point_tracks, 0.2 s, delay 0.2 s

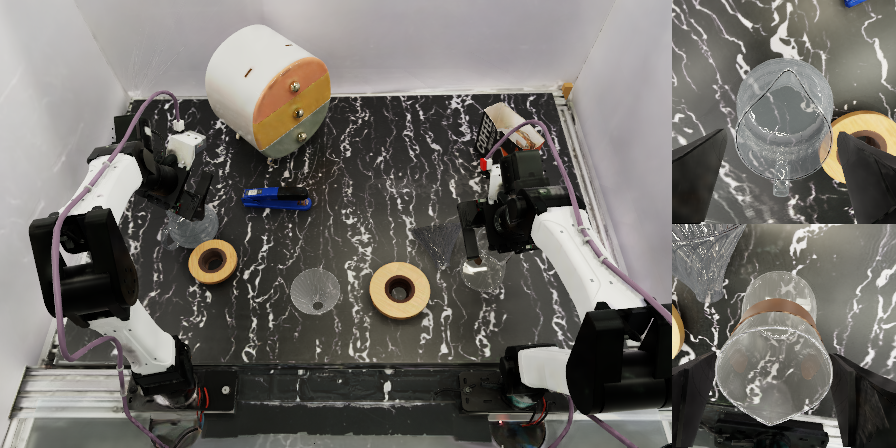R 298 45 942, -3 15 99, 99 -15 5, 89. L -317 -42 1035, 25 9 96, 89 38 -26, 89. Camera 952, -4 -52 -85
0: (518.5, 240.6, 0.823)
1: (465.8, 252.1, 0.939)
2: (521.6, 243.6, 0.945)
10: (148.1, 195.4, 0.919)
11: (204.8, 213.7, 1.021)
12: (162.7, 194.5, 1.049)

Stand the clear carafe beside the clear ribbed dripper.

0: (517.6, 238.1, 0.825)
1: (475.4, 246.7, 0.943)
2: (510.1, 241.3, 0.946)
10: (148.8, 195.8, 0.921)
11: (196.7, 210.6, 1.028)
12: (170.5, 198.8, 1.046)
